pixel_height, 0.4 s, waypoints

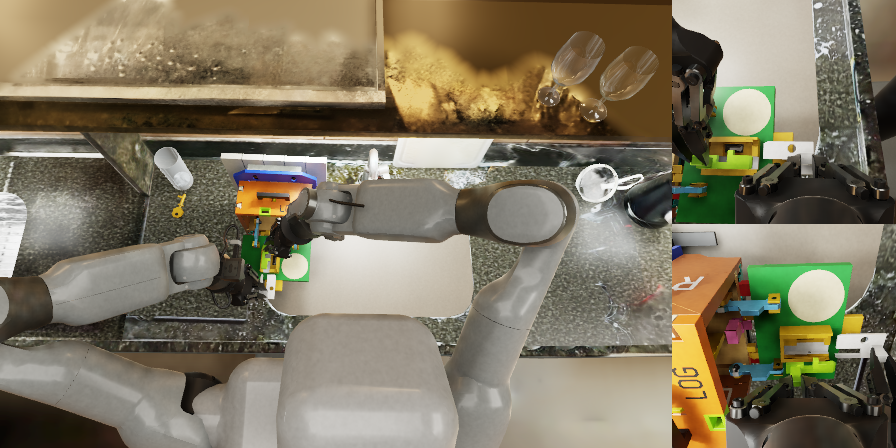R -153 1046 308, -50 86 3, -4 1 -100, 12. L -154 1082 205, 37 93 -1, -4 0 -100, 14. Camera 1217, 1 94 33, 100 -1 0

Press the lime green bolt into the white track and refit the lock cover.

R266248164500499499488 L265294135500500500486
